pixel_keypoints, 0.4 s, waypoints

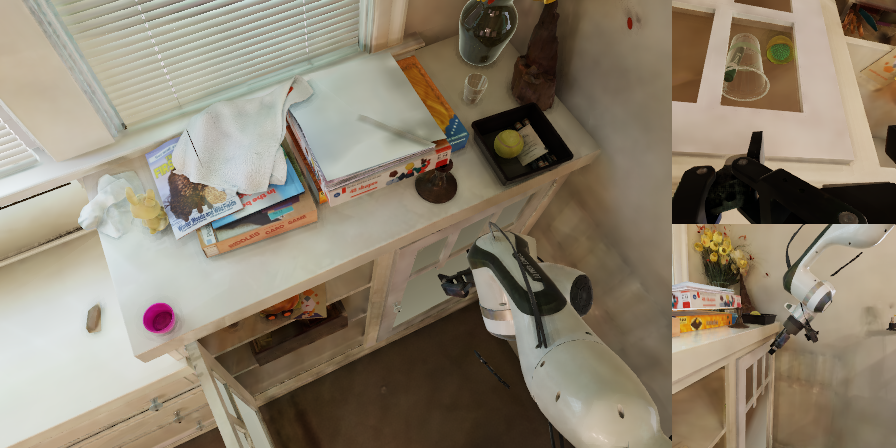R 266 93 1138, -39 -7 92, -76 58 -28, 89. Camera 979, -1 -45 -89

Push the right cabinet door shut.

done
